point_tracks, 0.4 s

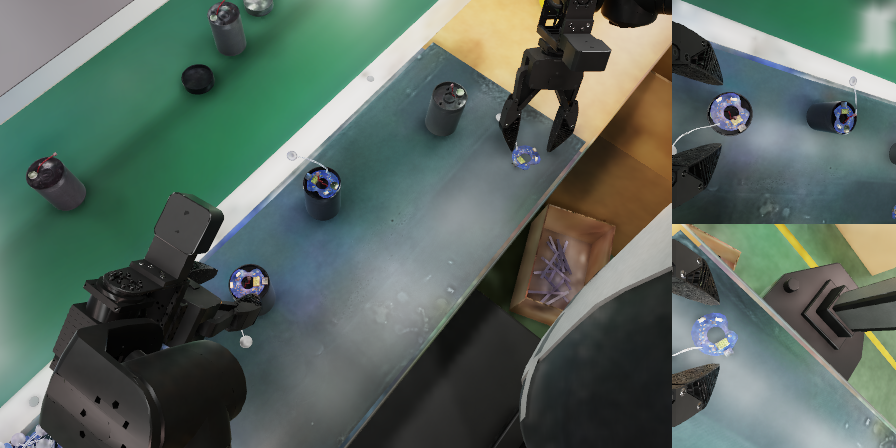R 334 -131 889, -1 80 60, -100 -2 1, 59. L -136 81 682, 26 -6 96, 85 48 -20, 59. Camera 792, 0 -39 -92
0: (548.3, 79.7, 0.818)
1: (553.7, 148.0, 0.889)
2: (507.3, 147.1, 0.889)
10: (183.4, 304.5, 0.566)
11: (257.7, 301.1, 0.674)
12: (208.8, 270.9, 0.690)

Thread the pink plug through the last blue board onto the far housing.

0: (546.0, 82.3, 0.825)
1: (552.0, 149.8, 0.896)
2: (505.4, 149.1, 0.897)
10: (183.4, 304.5, 0.566)
11: (258.0, 301.4, 0.674)
12: (208.6, 270.7, 0.690)
